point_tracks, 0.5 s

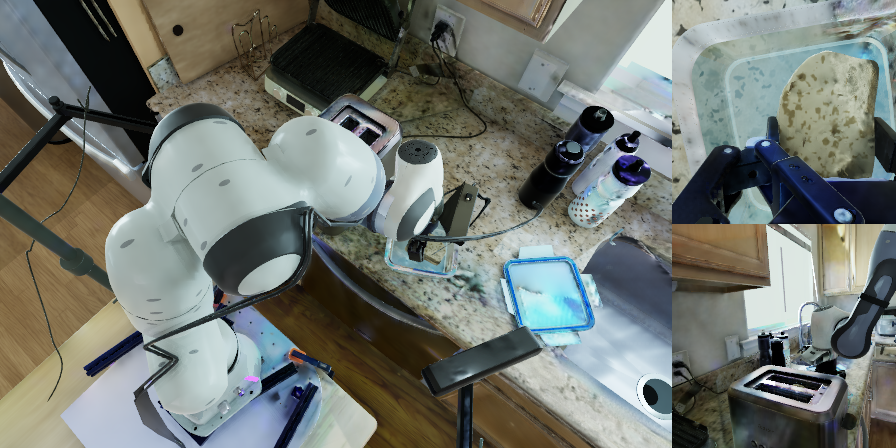R 210 51 1026, 20 52 83, -37 82 -43, 64. Camera 984, -1 -45 -90
0: (422.0, 218.8, 0.927)
1: (428.9, 230.8, 1.044)
2: (418.8, 260.7, 1.008)

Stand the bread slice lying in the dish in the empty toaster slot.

0: (435.5, 220.4, 0.902)
1: (420.2, 225.4, 1.029)
2: (414.8, 257.5, 0.993)
